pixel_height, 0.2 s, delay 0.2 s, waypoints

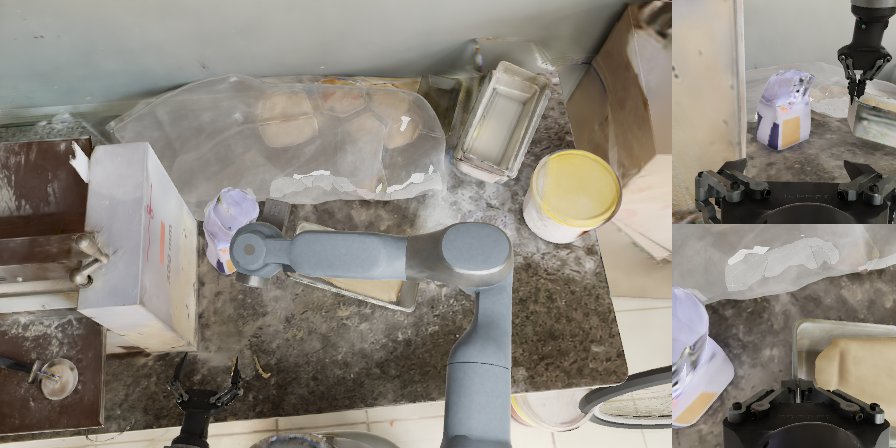R -111 1159 431, 10 94 34, 97 -1 -24, 5. L -266 1166 210, 9 24 97, 100 -2 -9, 103. Camera 1272, -1 92 39, 100 1 0

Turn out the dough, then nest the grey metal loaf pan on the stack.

R296247157505499518495
